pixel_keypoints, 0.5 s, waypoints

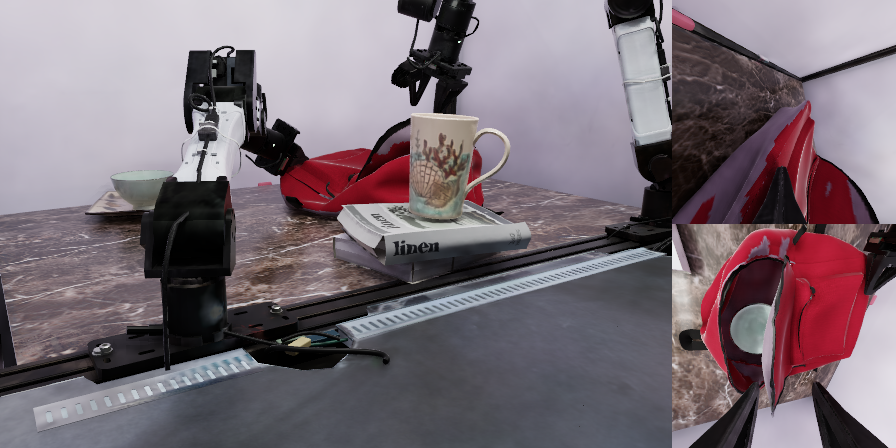R 170 -223 1118, -22 85 48, -66 -49 57, 55. L -70 -141 1266, 58 16 80, 48 -86 -18, 0. Camera 269, -1 -97 -25

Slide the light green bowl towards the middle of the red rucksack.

R607249507601355507570328508
